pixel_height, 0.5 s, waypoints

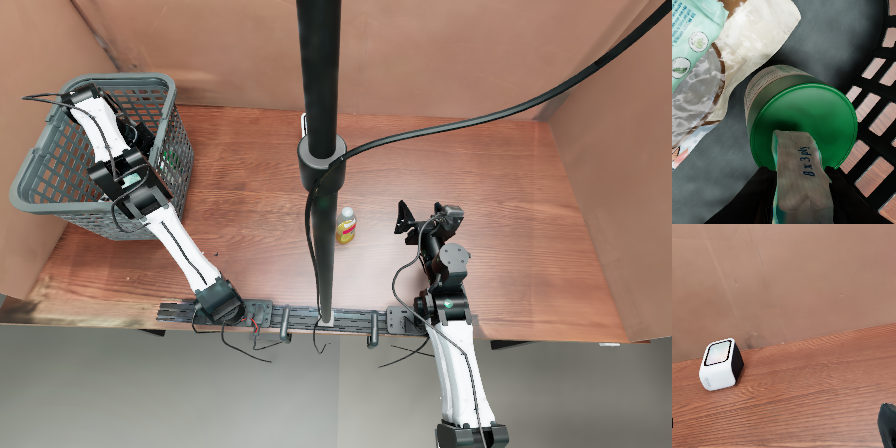R 219 671 394, -13 0 99, 95 29 12, 99. L -507 731 590, 12 97 23, 72 -25 64, 20. Camera 880, 1 89 45, 100 -2 0

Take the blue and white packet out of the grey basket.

R420206209500500500501 L127139253517503515495
